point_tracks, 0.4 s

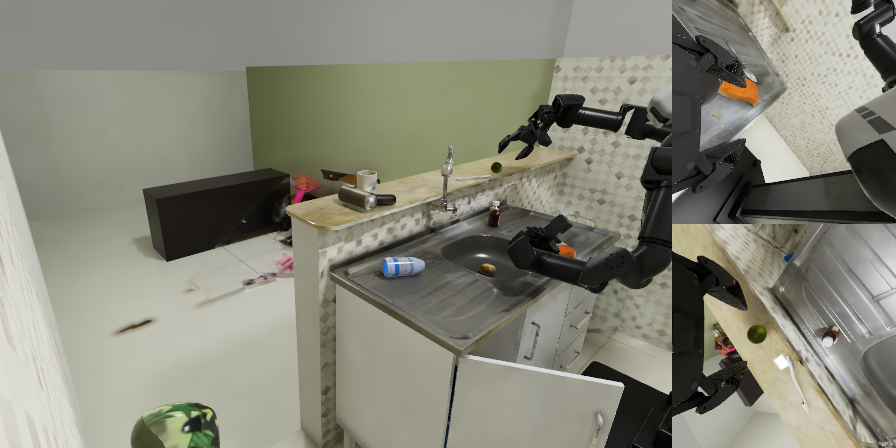R 793 -310 1828, -37 60 70, -93 -26 -27, 92. L 840 107 1413, 87 21 45, 17 73 -66, 92. Camera 1346, 0 -93 -36
0: (524.2, 138.2, 1.744)
1: (515.6, 161.3, 1.844)
2: (496.1, 154.0, 1.813)
10: (548.2, 247.6, 1.358)
11: (577.8, 266.1, 1.376)
12: (560.3, 241.6, 1.450)

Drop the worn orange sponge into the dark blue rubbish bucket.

0: (524.3, 138.2, 1.744)
1: (515.6, 161.3, 1.844)
2: (496.1, 154.0, 1.813)
10: (547.4, 228.7, 1.443)
11: (574.0, 255.0, 1.431)
12: (562.7, 236.4, 1.522)
